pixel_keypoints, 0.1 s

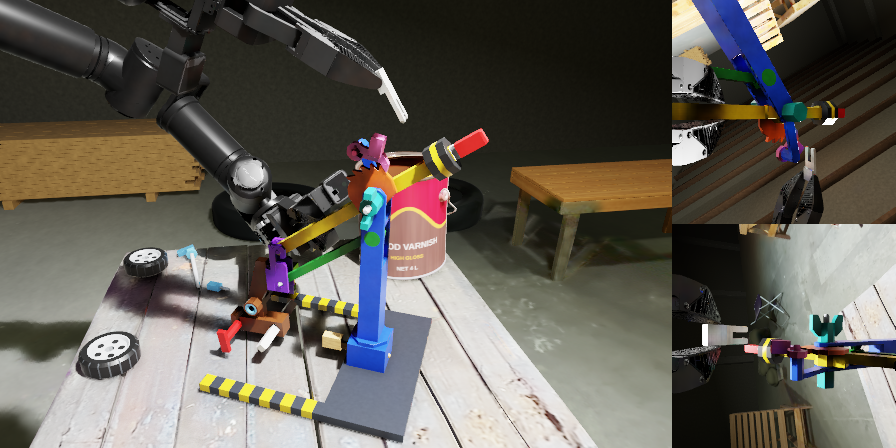R 38 -150 504, 85 52 -1, 26 -42 87, 22. L -16 0 636, 32 0 -95, -56 -80 -19, 16. Camera 467, 0 -91 -41

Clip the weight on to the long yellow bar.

R445198515542288531546283493 L464501500482491503491510498
